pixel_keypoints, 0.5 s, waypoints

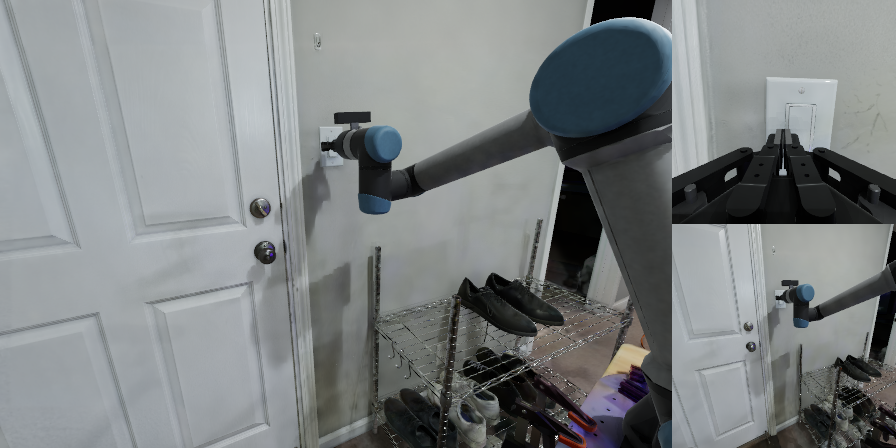R -11 -237 830, -40 -24 89, 91 -17 37, 1. Camera 524, -3 -96 -26

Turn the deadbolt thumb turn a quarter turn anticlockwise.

R464458436445456442459444447
